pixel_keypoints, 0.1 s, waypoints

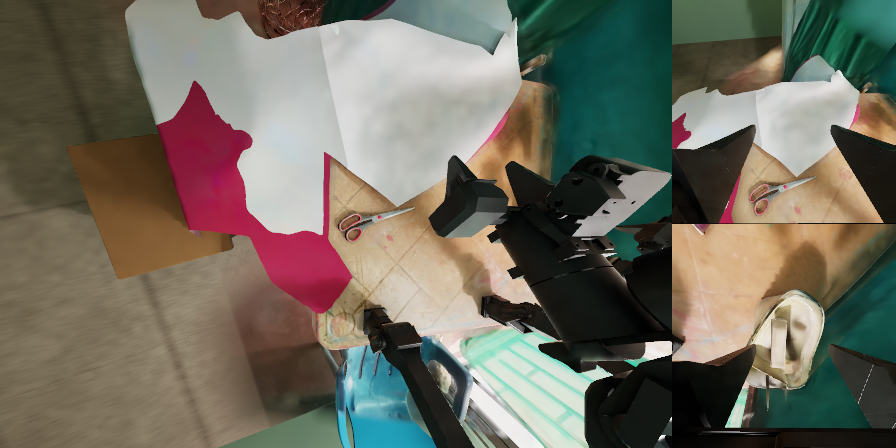R 685 45 533, -13 -23 96, 69 -72 -7, 86. L 189 -71 267, -12 -83 54, 97 1 23, 86. Camera 515, 25 7 -97

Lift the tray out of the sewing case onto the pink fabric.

R848559518753558511781511520
